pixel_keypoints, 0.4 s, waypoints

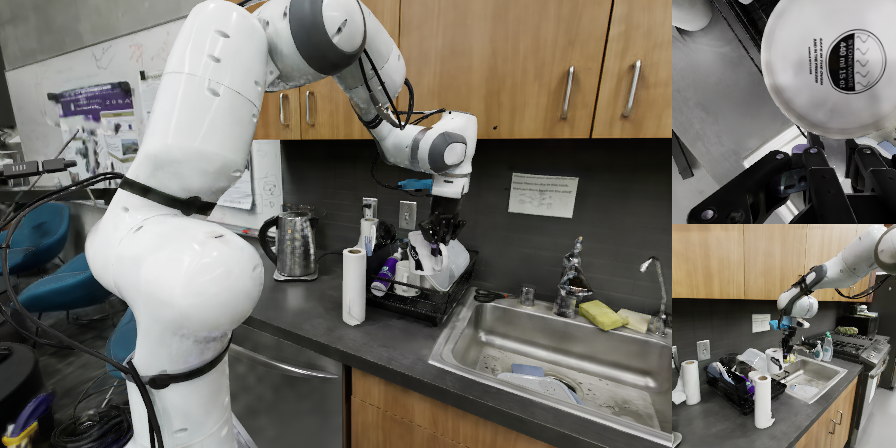R 264 70 893, -5 93 37, 92 -10 37, 17. Camera 516, -1 -97 -25

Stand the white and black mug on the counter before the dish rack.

R586490388573559408580557402
